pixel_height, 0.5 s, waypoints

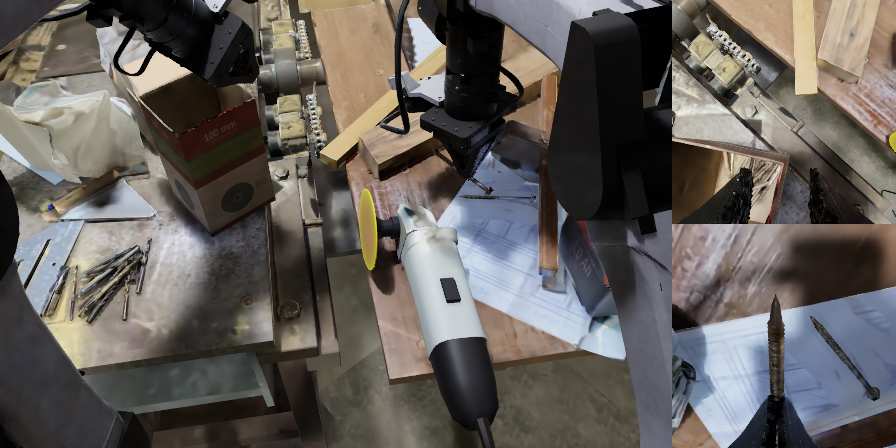R 133 486 489, 5 99 -10, 74 3 68, 4. L -127 350 525, 34 81 47, 75 6 -66, 30. Camera 567, -4 77 64, 100 6 0

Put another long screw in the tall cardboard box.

R429131126507574528496 L304049233542497467501
